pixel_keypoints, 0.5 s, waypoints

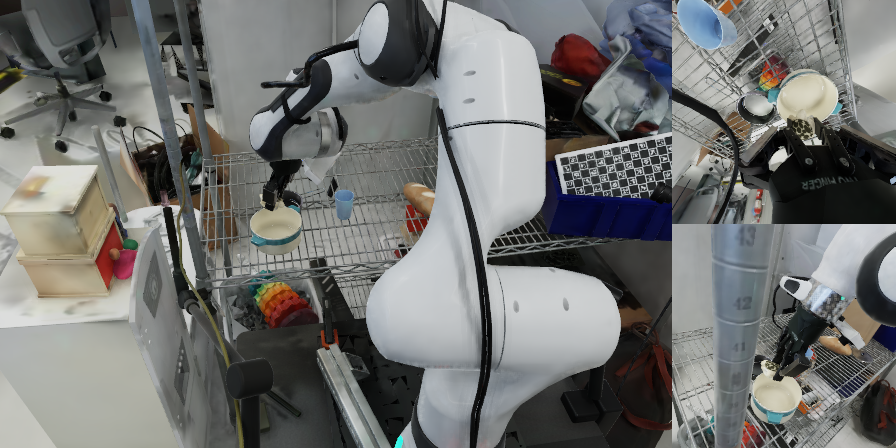R -147 -55 1227, -28 68 68, -33 59 -73, 41. Camera 858, 0 -76 -64

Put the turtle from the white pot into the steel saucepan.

R445383527447440515439441546
